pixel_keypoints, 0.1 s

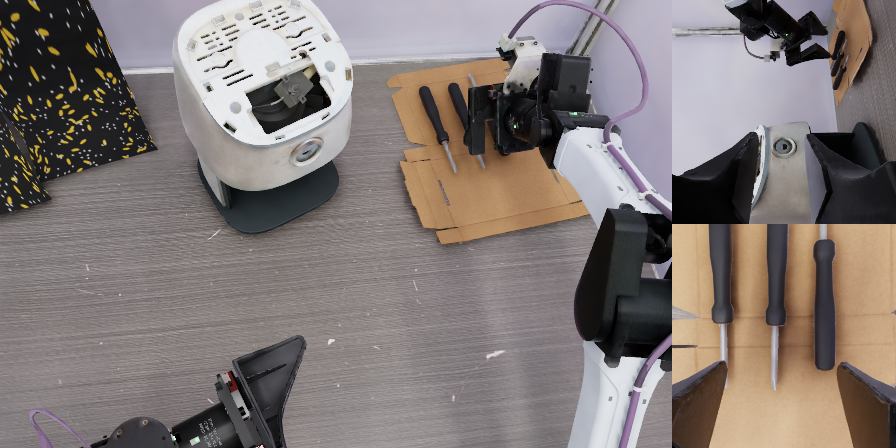R 248 -145 1003, -23 -30 93, 97 -17 18, 79. L -42 141 676, 87 -39 31, -9 48 87, 35. Camera 866, 7 -47 -88

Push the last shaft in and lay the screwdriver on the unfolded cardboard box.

R699369478628350477689334478 L356777500460709502462684497
